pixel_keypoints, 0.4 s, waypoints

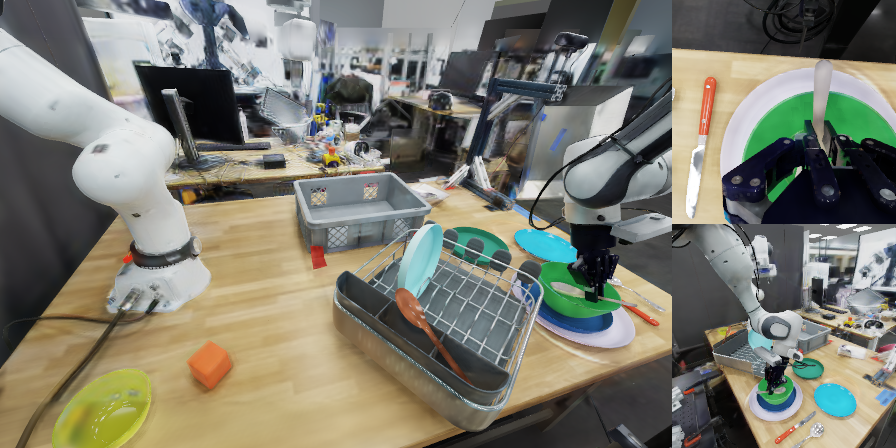R 585 161 609, 15 98 12, -94 18 -29, 14. Camera 527, 3 -84 -55

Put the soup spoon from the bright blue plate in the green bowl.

R754536500758610498753614504
